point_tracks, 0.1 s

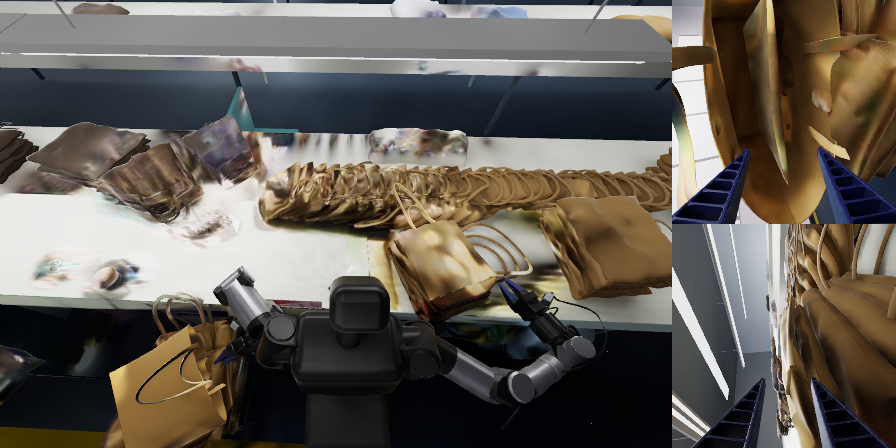R 641 221 1055, -33 -71 62, 6 64 76, 41. L -471 564 1126, -84 54 4, 28 38 88, 63. Camera 1292, -1 -53 -85
0: (526.8, 309.9, 0.980)
1: (506.3, 277.7, 1.032)
2: (499.8, 285.4, 1.079)
10: (245.2, 346.4, 1.122)
11: (227.3, 361.1, 1.163)
12: (214.1, 362.4, 1.089)

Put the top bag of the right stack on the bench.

0: (524.9, 309.8, 0.989)
1: (504.9, 277.6, 1.038)
2: (498.0, 285.9, 1.089)
10: (245.2, 346.5, 1.122)
11: (227.3, 361.2, 1.163)
12: (214.0, 362.5, 1.089)
